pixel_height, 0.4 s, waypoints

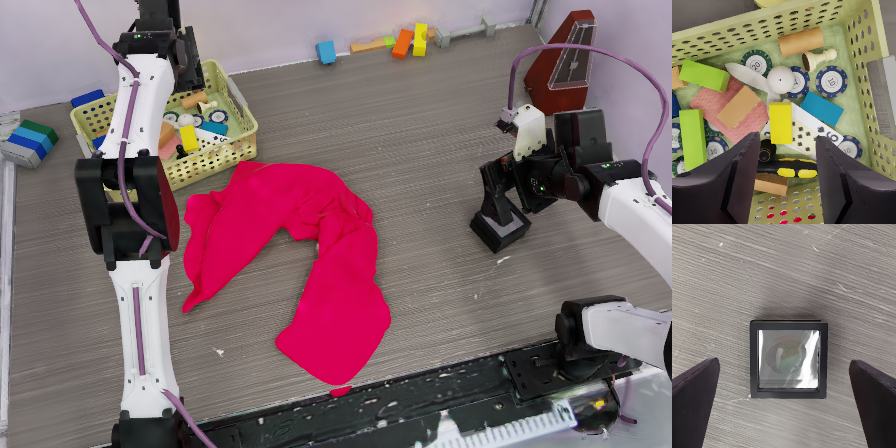R 279 838 586, -40 71 58, 83 1 56, 88. L -272 794 787, -16 73 67, 97 -1 24, 41. Camera 943, 0 84 53, 100 0 0

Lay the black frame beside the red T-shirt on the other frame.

done
